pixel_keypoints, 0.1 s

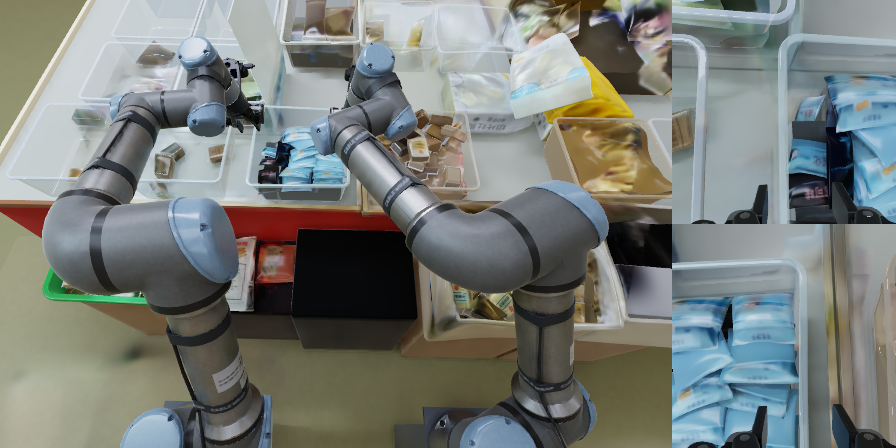R 40 -268 1056, -14 23 96, 99 9 12, 48. L -247 -277 1050, 13 24 96, 99 -4 -12, 48. Camera 999, 1 -48 -88

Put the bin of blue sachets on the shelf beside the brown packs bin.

R522326496501357496527363497 L397321497427354497401357498
